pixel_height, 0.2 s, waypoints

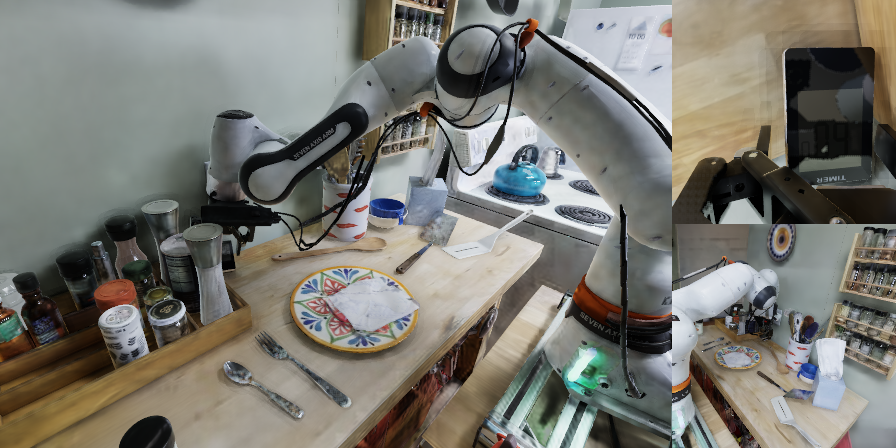R -264 437 679, -22 97 7, -90 -17 -39, 77. Camera 472, 2 45 89, 100 -4 0

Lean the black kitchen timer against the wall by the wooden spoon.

R221253035500500500496
